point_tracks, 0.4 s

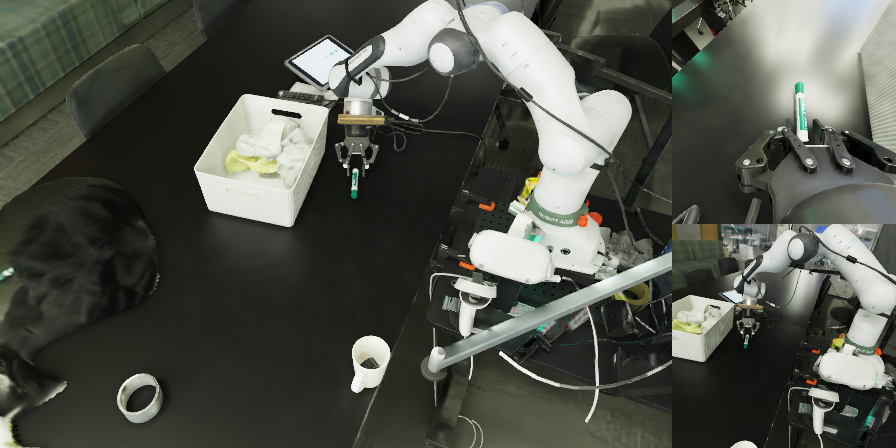R 62 -158 1626, -3 99 14, -100 -4 3, 45. Camera 1126, 0 -67 -75
0: (357.3, 134.7, 1.609)
1: (366.2, 174.0, 1.625)
2: (345.4, 173.2, 1.628)

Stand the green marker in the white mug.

0: (356.9, 134.2, 1.610)
1: (365.7, 173.5, 1.626)
2: (345.0, 172.8, 1.628)
